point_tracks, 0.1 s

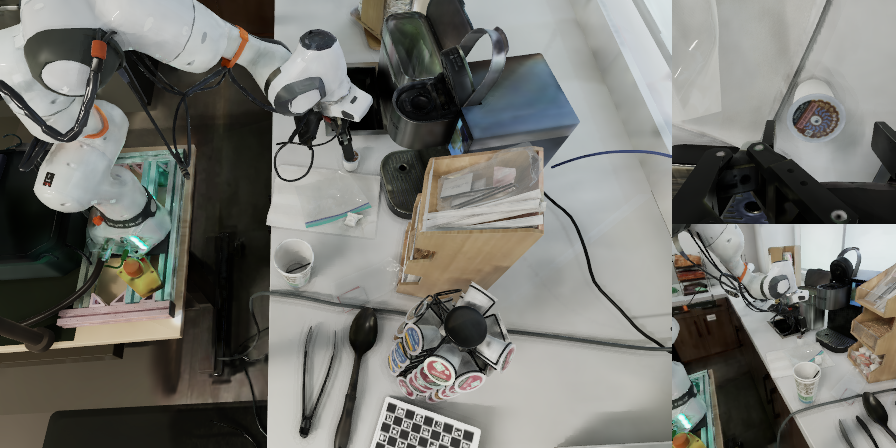R 30 -199 1131, 20 45 87, -20 -85 49, 72. Camera 1002, 0 -45 -89
0: (338.4, 116.9, 1.027)
1: (351.1, 161.3, 1.108)
2: (343.7, 134.5, 1.153)

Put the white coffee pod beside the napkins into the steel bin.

0: (342.6, 127.5, 1.060)
1: (353.9, 170.0, 1.142)
2: (347.4, 143.4, 1.186)
